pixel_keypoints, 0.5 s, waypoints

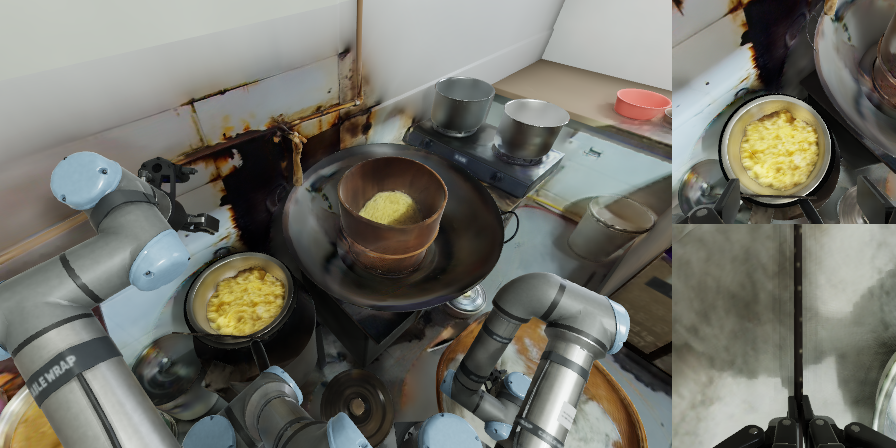R 549 686 1123, 3 69 72, 99 -14 9, 7. L -322 15 692, 0 24 97, 100 1 0, 88. Camera 1747, -3 -69 -72

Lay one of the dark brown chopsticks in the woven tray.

R660766501643780500654777501 L330490500
